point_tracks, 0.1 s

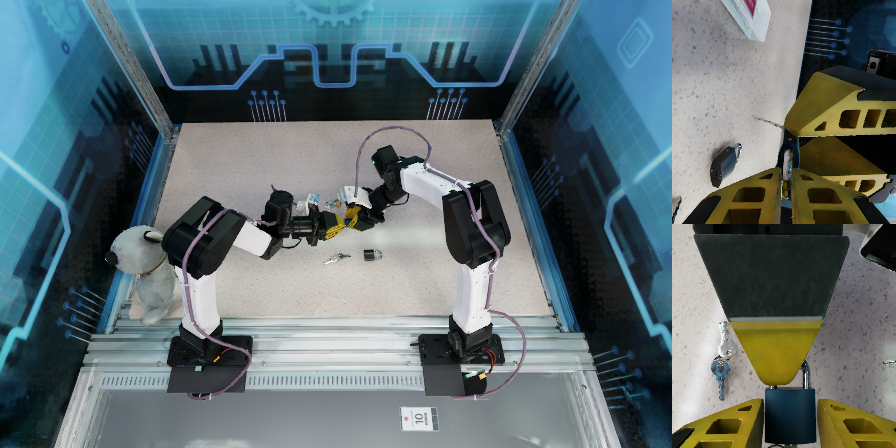R 41 -8 1003, -67 50 55, -18 -83 53, 24. L 13 5 996, 95 -3 31, 22 -62 -76, 4. Camera 946, -1 -51 -86
0: (383.9, 197.3, 0.937)
1: (352.9, 227.9, 0.991)
2: (349.6, 214.5, 1.014)
10: (297.2, 227.3, 0.959)
11: (341.9, 223.0, 0.987)
12: (339.8, 228.4, 1.005)

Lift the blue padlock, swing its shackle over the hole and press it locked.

0: (383.0, 195.0, 0.930)
1: (349.0, 221.8, 0.984)
2: (347.3, 215.7, 0.995)
10: (292.0, 226.5, 0.945)
11: (337.5, 221.2, 0.972)
12: (335.9, 225.4, 0.988)
